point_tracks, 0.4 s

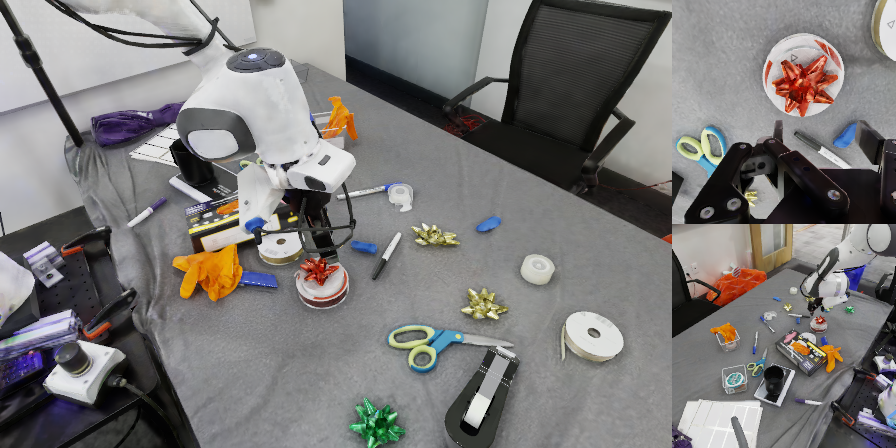R -12 38 712, 25 69 68, -18 -65 73, 71. Camera 611, -6 -74 -67
0: (309.4, 195.2, 0.631)
1: (333.6, 263.5, 0.679)
2: (324.9, 228.2, 0.746)

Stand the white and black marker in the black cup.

0: (378.4, 159.3, 0.671)
1: (386.7, 220.0, 0.736)
2: (366.9, 208.0, 0.765)
